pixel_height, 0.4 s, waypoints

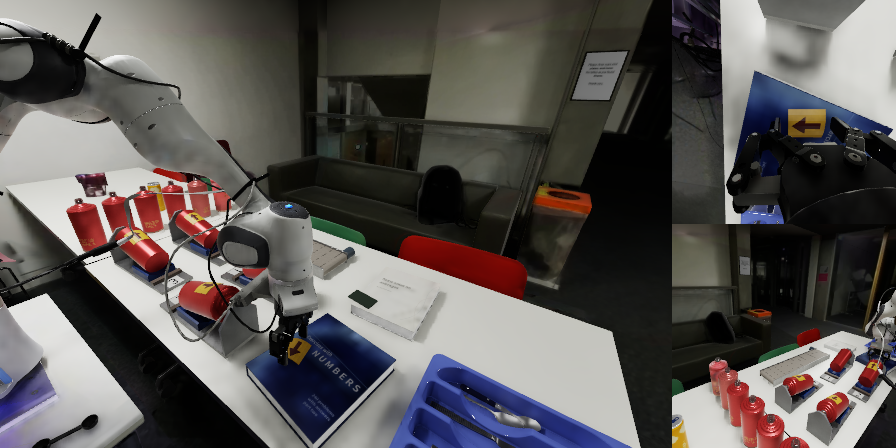R -84 527 466, -1 100 -2, 40 2 91, 80. Camera 570, 1 41 91, 100 -2 0

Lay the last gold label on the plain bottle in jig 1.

R295347050503501499499
